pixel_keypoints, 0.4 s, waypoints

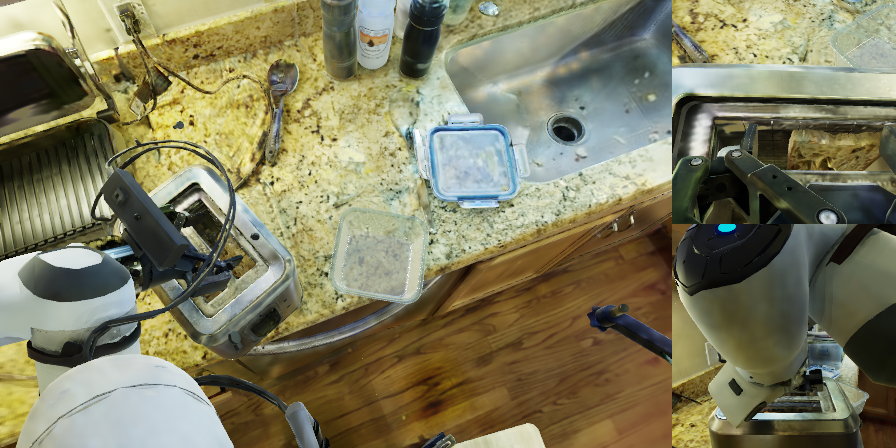R -173 21 744, 55 -20 81, 66 69 -28, 88. Camera 883, 0 -38 -92

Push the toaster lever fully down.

R319549499365484500407557499
